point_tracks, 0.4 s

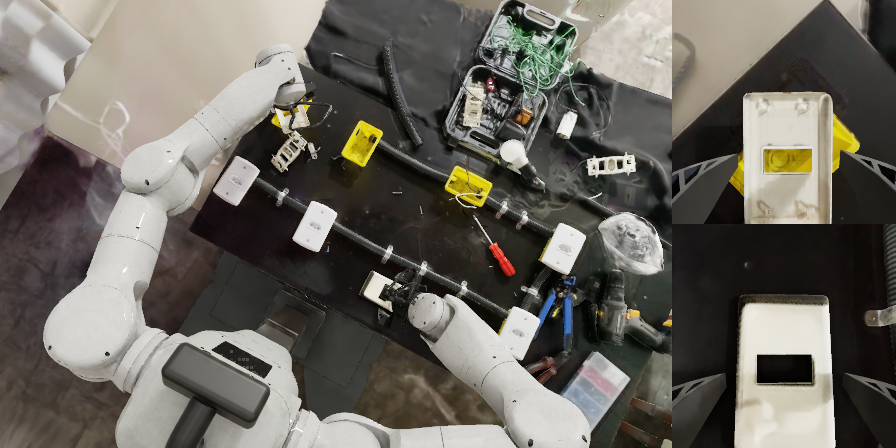R 146 188 1119, -31 -5 95, 46 -88 11, 88. L -124 -312 1119, -6 -5 100, 94 -34 4, 88. Camera 1150, 0 -11 -99
0: (413.9, 306.5, 1.005)
1: (382.4, 314.6, 1.113)
2: (401.0, 277.4, 1.125)
10: (285.9, 93.1, 0.999)
11: (308.1, 98.0, 1.121)
12: (269.0, 111.6, 1.117)

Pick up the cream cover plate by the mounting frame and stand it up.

0: (419.0, 307.5, 0.973)
1: (383.5, 315.2, 1.078)
2: (403.7, 277.0, 1.092)
10: (286.0, 93.7, 1.018)
11: (307.2, 98.7, 1.140)
12: (269.7, 111.7, 1.135)
